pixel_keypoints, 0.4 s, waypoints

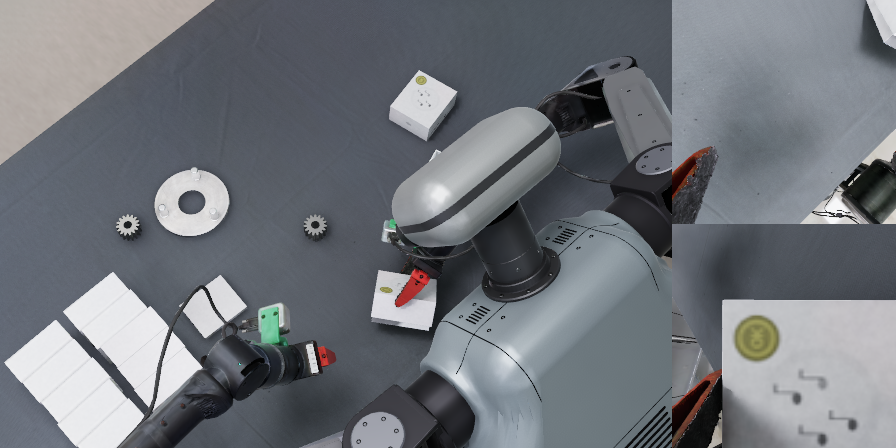R 110 110 1416, -55 75 37, 13 -36 92, 88. L -52 219 1289, 32 14 94, 92 -28 -28, 91. Camera 1390, 0 -43 -90

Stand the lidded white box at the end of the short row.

R613517504567604516570582490 L436714500501699500433725501
